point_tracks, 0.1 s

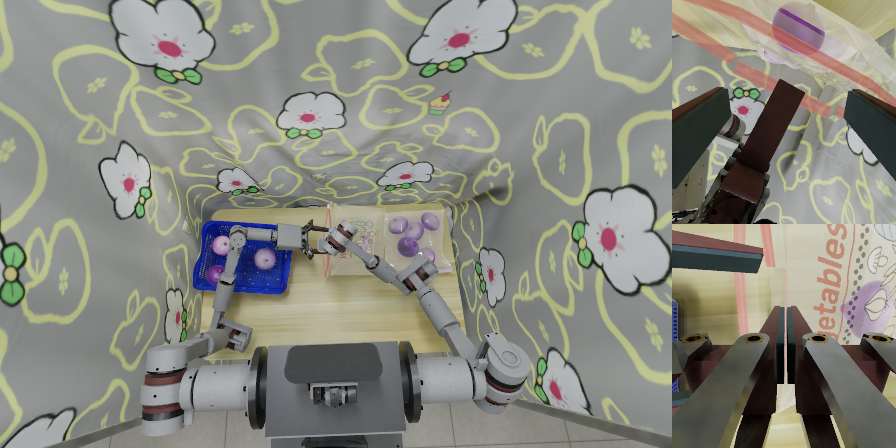R -9 62 1218, 2 -1 100, 100 3 -2, 1. L -22 60 1221, 94 10 32, -5 -89 45, 77. Camera 1347, 0 -35 -94
0: (332.6, 243.8, 1.098)
1: (330.5, 241.6, 1.218)
2: (336.5, 241.8, 1.218)
10: (296.6, 237.9, 1.182)
11: (329.1, 228.7, 1.242)
12: (330.3, 253.6, 1.199)

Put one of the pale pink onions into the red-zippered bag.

0: (333.5, 241.7, 1.082)
1: (330.6, 239.9, 1.202)
2: (336.4, 239.6, 1.202)
10: (302.7, 232.4, 1.137)
11: (334.0, 222.4, 1.208)
12: (337.1, 248.3, 1.167)
